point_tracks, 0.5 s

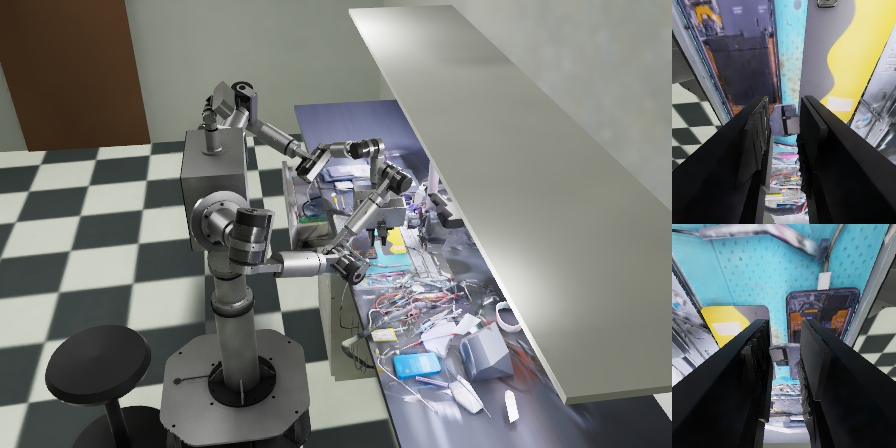R 133 52 1977, -2 69 72, -99 6 -9, 26. L 129 30 2004, 2 89 45, 99 -6 9, 27. Camera 1218, 0 -83 -56
0: (380.8, 213.6, 1.890)
1: (385.3, 239.9, 1.979)
2: (370.7, 240.7, 1.975)
10: (376.6, 199.4, 1.950)
11: (383.3, 233.0, 2.006)
12: (368.9, 233.9, 2.002)

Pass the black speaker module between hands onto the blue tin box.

0: (380.9, 213.9, 1.889)
1: (384.3, 240.2, 1.977)
2: (371.8, 240.9, 1.974)
10: (376.5, 199.1, 1.948)
11: (385.0, 232.7, 2.004)
12: (367.3, 233.9, 1.999)
